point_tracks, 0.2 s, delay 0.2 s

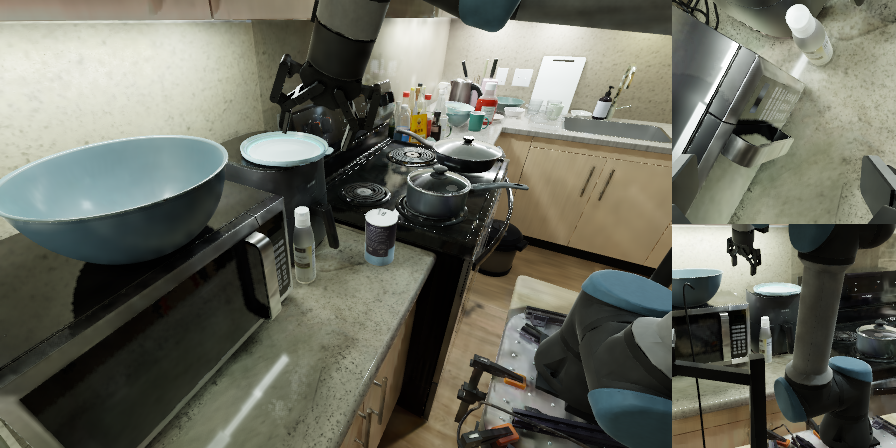R -31 -133 490, -29 64 72, 96 24 17, 85. Camera 533, 0 -85 -53
0: (338.5, 56.0, 0.404)
1: (281.4, 125.9, 0.482)
2: (348.4, 145.5, 0.499)

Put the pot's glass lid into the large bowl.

0: (352.8, 93.0, 0.571)
1: (308.7, 136.3, 0.655)
2: (357.6, 150.1, 0.676)
